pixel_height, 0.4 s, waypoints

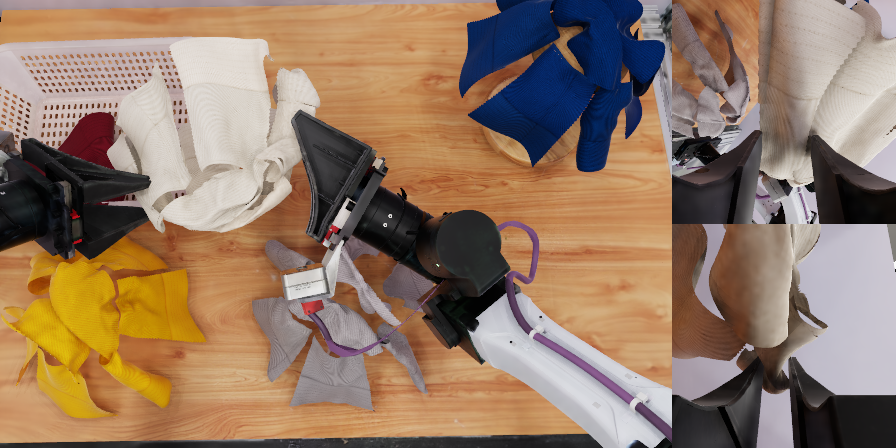R -36 494 240, -86 -23 45, 9 -95 -31, 20. L -205 540 187, 59 61 53, 20 -75 64, 36. Camera 823, 0 96 28, 100 0 0

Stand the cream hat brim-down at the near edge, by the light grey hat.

R300130329500500500480 L129200290500500500513
